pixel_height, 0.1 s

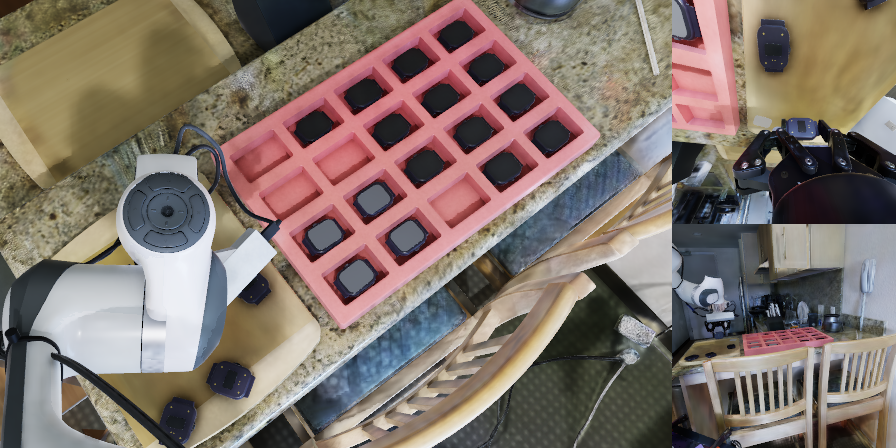R -232 770 251, -28 94 20, -65 -3 -76, 61. Camera 848, 0 94 35, 100 0 0

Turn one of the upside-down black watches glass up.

R170255071519497517489
